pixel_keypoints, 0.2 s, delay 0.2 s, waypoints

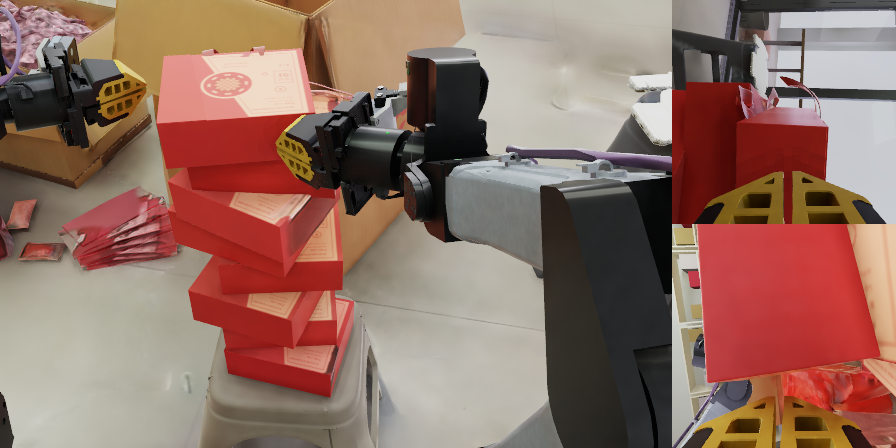R -48 -81 650, -84 -18 51, 18 80 57, 0. L -230 -158 728, 87 -25 43, 9 -77 -63, 0. Camera 618, 1 -74 -68

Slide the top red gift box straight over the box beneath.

R564392518462356520466381520 L217301530325272522327295521
